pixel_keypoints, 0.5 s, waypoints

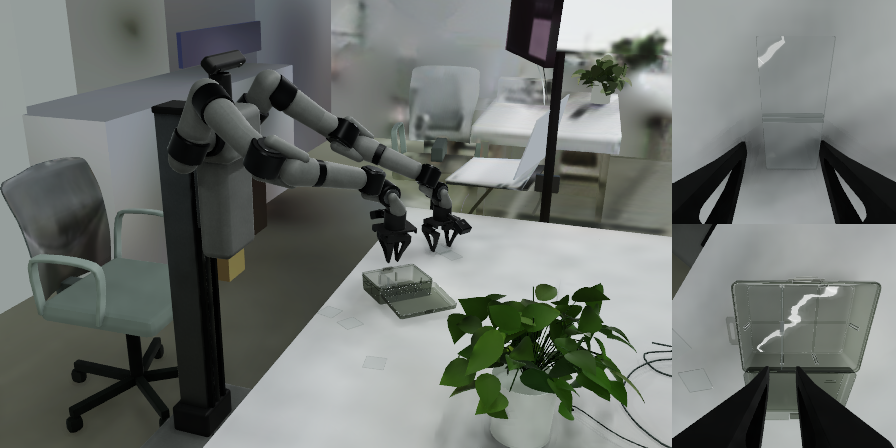R 149 89 1841, -3 91 41, 92 -14 36, 23. L 328 67 2187, 1 93 36, -82 21 -53, 64. Camera 829, 0 -94 -34

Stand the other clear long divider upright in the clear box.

R559488500548552499564548501 L606480500593539498615530500
